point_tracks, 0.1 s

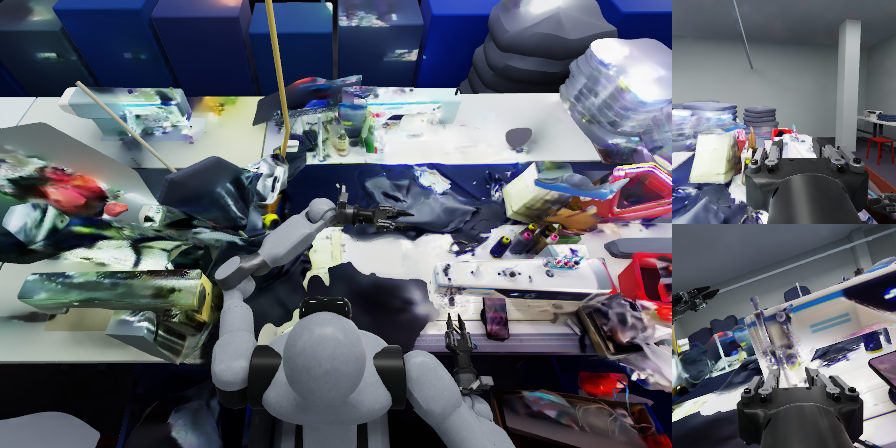R 404 316 1198, 0 -84 54, 95 17 26, 37. L 244 -11 1142, 98 10 -15, -17 80 -57, 43. Camera 1298, 0 -54 -84
0: (461.0, 352.6, 1.133)
1: (446.9, 315.4, 1.191)
2: (461.2, 317.0, 1.206)
10: (374.0, 217.0, 1.160)
11: (410.4, 228.4, 1.124)
12: (411.2, 212.9, 1.160)

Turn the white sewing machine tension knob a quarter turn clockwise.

0: (460.8, 350.8, 1.136)
1: (446.5, 313.7, 1.193)
2: (461.2, 315.3, 1.208)
10: (374.1, 216.9, 1.160)
11: (410.3, 228.5, 1.124)
12: (411.2, 212.9, 1.161)
